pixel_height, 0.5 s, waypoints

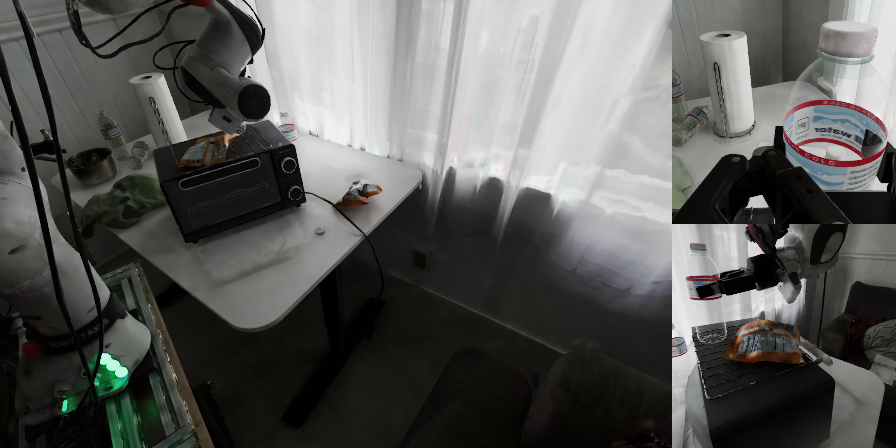R -330 314 982, -45 20 87, 89 1 46, 60. Camera 640, -5 63 77, 100 7 0

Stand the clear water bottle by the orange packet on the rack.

R227091327500505499460
